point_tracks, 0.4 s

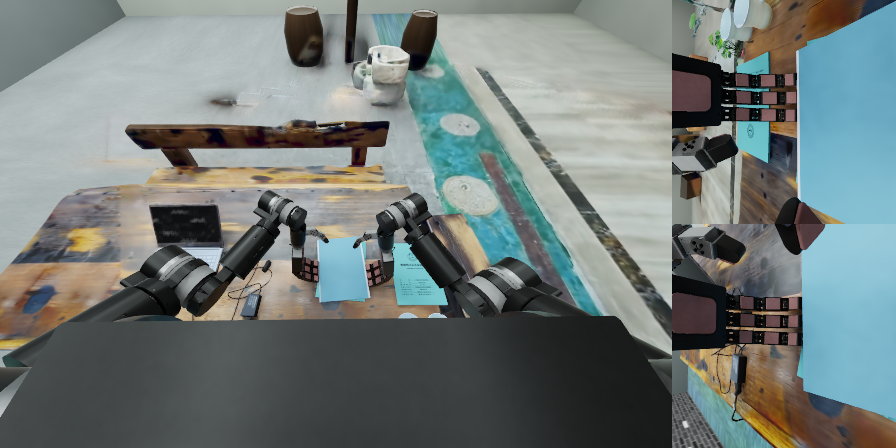R 86 125 893, -27 -28 92, -15 96 24, 117, tips -37 85 166, 66 207 224, 66 234 199, 64 254 167. L -44 107 912, 27 -35 90, -23 -93 -30, 117, tips -33 -92 164, 61 -217 210, 58 -241 182, 50 -260 152. Base. Camera 963, 0 -55 -84
0: (369.1, 268.2, 0.783)
1: (360.1, 238.8, 0.877)
2: (354.2, 269.7, 0.910)
3: (-0.037, 0.085, 0.166)
4: (0.066, 0.207, 0.224)
5: (0.066, 0.234, 0.199)
6: (0.064, 0.254, 0.167)
10: (315.4, 264.5, 0.804)
11: (321.5, 234.6, 0.891)
12: (329.4, 263.9, 0.932)
13: (-0.033, -0.092, 0.164)
14: (0.061, -0.217, 0.210)
15: (0.058, -0.241, 0.182)
16: (0.050, -0.260, 0.152)
base: (0.000, 0.000, 0.000)

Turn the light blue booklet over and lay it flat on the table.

0: (374.0, 267.4, 0.784)
1: (364.9, 238.1, 0.878)
2: (358.7, 268.8, 0.912)
4: (0.067, 0.208, 0.224)
10: (319.4, 262.7, 0.808)
11: (325.5, 233.0, 0.894)
12: (333.7, 262.3, 0.934)
15: (0.058, -0.241, 0.183)
